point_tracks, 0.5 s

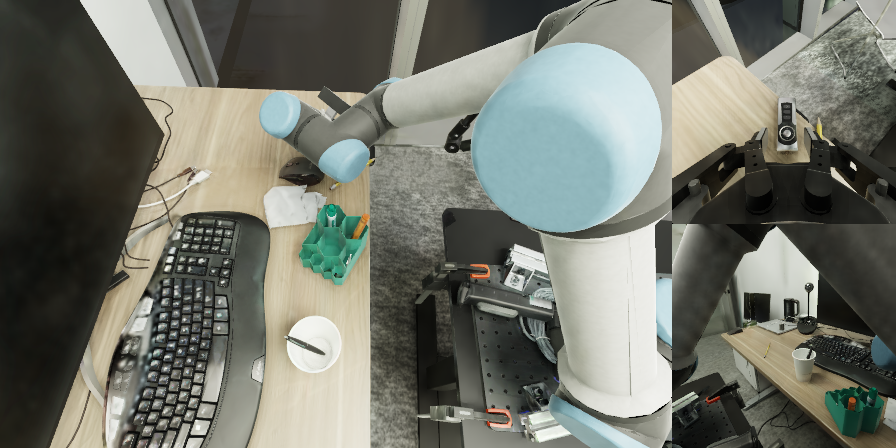R 32 -188 871, 45 -1 89, 68 65 -34, 44. Camera 727, 0 -46 -89
0: (325.7, 134.9, 0.764)
1: (340.4, 137.8, 0.882)
2: (358.9, 153.2, 0.861)

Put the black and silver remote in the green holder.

0: (327.9, 140.2, 0.779)
1: (347.4, 147.0, 0.891)
2: (354.1, 152.4, 0.883)
